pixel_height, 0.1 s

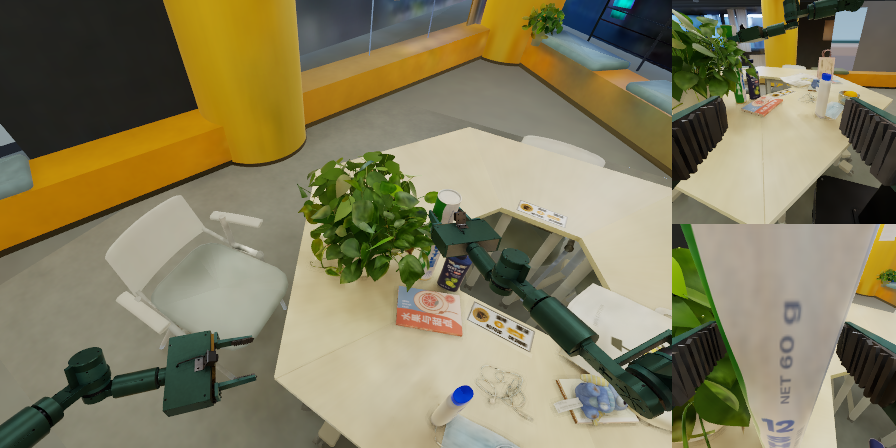R 328 677 680, -15 20 97, 99 -1 15, 80. L -198 730 274, 96 10 26, 26 0 -97, 80. Base. Camera 1003, 0 73 69, 100 0 0

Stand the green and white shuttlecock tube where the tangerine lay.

R446213325500501500499 L248358273500500500499 B500500500
